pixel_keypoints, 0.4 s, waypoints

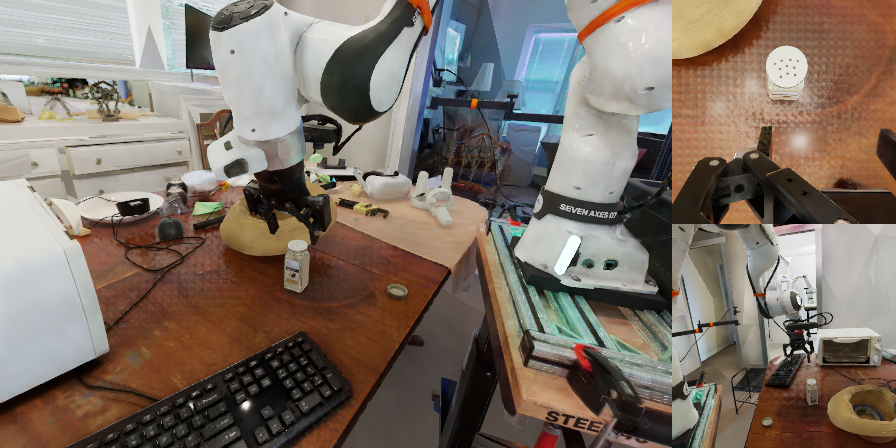R -74 20 579, 6 70 71, 93 21 -29, 78. Camera 421, 8 -91 -41

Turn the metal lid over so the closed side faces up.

R509406602480498522534509531
